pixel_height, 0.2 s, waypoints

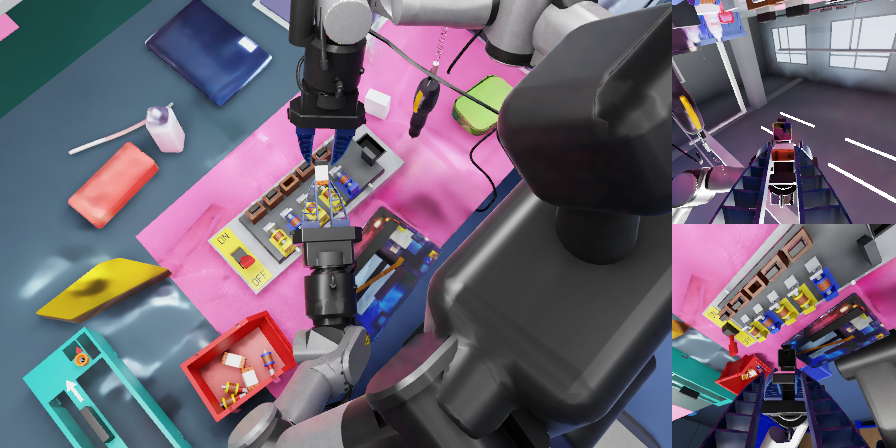R -25 923 440, -12 92 -38, 99 14 4, 37. L -24 954 402, -8 -18 98, -99 -9 -10, 22. Camera 1150, 0 94 33, 100 0 0

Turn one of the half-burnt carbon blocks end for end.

R326134273500501500501 L322187196499499500478
